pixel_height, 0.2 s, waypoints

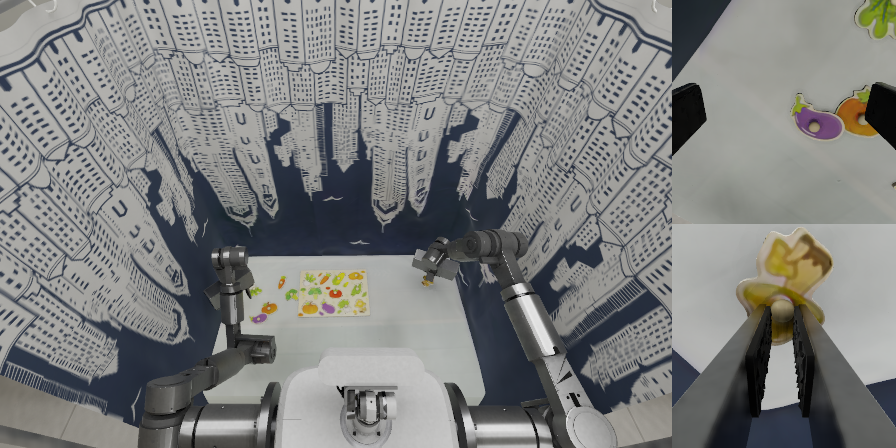R 384 1216 737, 9 98 19, -91 0 42, 11. L -391 1172 595, -3 100 0, 73 2 69, 94. Camera 1277, -1 76 65, 100 1 0

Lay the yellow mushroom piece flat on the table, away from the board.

R429278054500500499495 L238304105500500500500
